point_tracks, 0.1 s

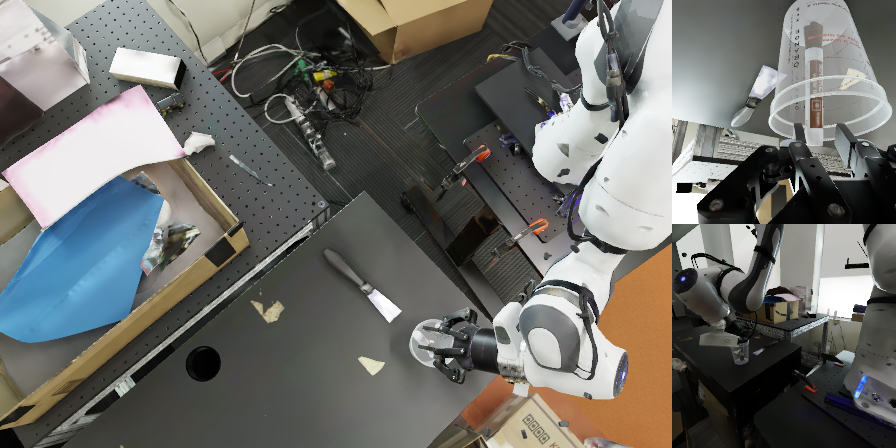R 179 223 988, -68 2 74, -28 92 -28, 33. Camera 1131, 0 -28 -96
0: (483.2, 349.2, 0.900)
1: (431.3, 325.8, 0.995)
2: (425.1, 352.4, 0.981)

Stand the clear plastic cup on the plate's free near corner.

0: (481.8, 344.4, 0.869)
1: (436.5, 324.0, 0.978)
2: (428.7, 351.8, 0.960)
